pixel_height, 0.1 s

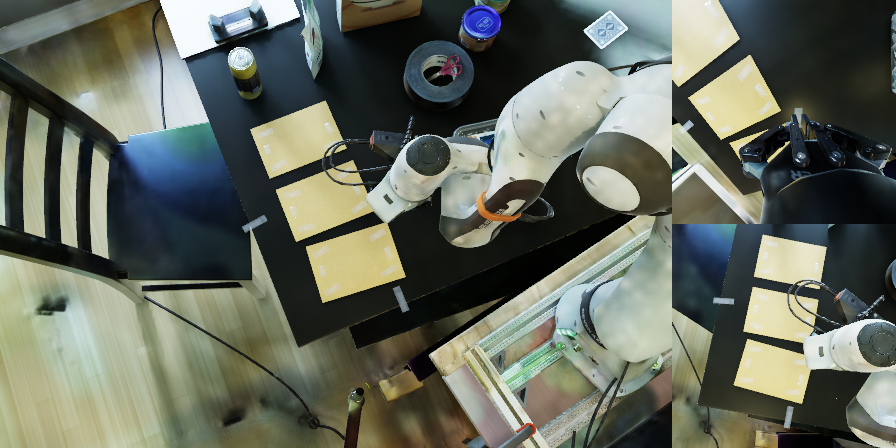R 105 1325 378, -9 99 4, 99 10 -7, 13. Camera 1383, -1 97 25, 100 1 0

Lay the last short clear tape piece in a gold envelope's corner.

R369179049497529502490
